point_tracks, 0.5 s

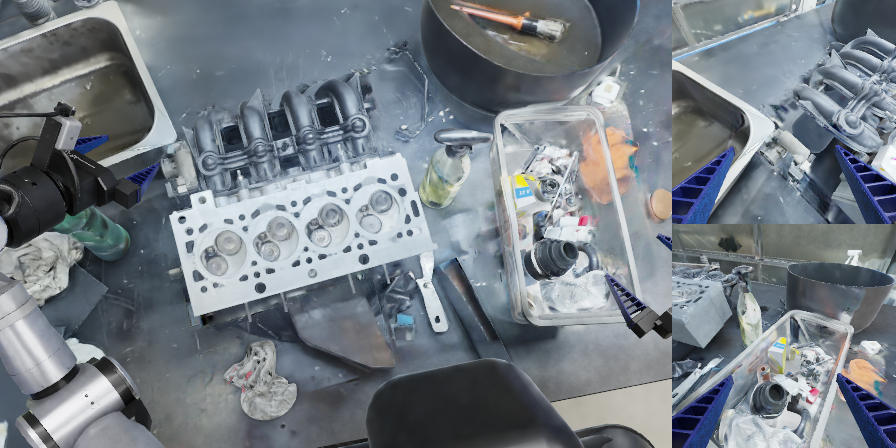R 452 52 839, -54 -68 49, 82 -55 13, 103. L -324 -111 873, 47 -50 73, 86 46 -23, 101. Camera 1034, 0 -30 -95
0: (706.2, 319.9, 0.781)
1: (606.0, 281.9, 0.831)
2: (667.5, 235.6, 0.848)
10: (65.5, 187.7, 0.786)
11: (158.9, 169.8, 0.859)
12: (99.0, 136.3, 0.887)

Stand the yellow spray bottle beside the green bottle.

10: (244.5, 135.4, 0.786)
11: (332.7, 153.1, 0.837)
12: (292.8, 94.3, 0.877)
